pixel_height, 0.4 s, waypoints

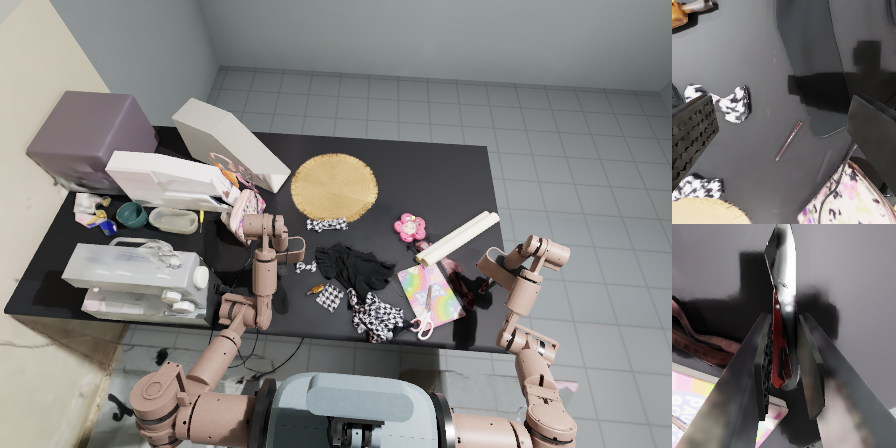R 561 1231 448, 0 100 0, 74 0 -67, 14. L -182 1167 487, -10 99 4, -98 -9 -18, 82. Camera 1299, 1 87 49, 100 -1 0

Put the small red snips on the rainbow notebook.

R488285066500500500486 L296276099487570504500
